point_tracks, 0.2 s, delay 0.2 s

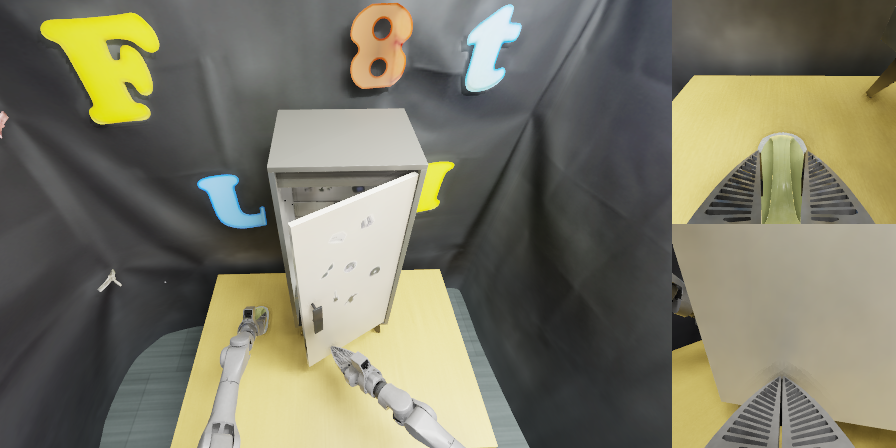R -9 481 1207, -62 -21 75, 74 -47 48, 0. L -360 422 1464, -5 -6 100, 100 -3 5, 50. Camera 1400, 1 -70 -71
0: (354.6, 367.6, 1.116)
1: (331.7, 351.8, 1.202)
2: (335.6, 348.4, 1.212)
10: (252.8, 325.2, 1.345)
11: (265.9, 315.0, 1.466)
12: (250.6, 315.6, 1.462)

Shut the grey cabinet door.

0: (348.7, 355.4, 1.149)
1: (327.0, 340.2, 1.234)
2: (330.9, 336.9, 1.244)
10: (247.4, 334.8, 1.252)
11: (266.8, 322.8, 1.375)
12: (240.7, 324.1, 1.369)
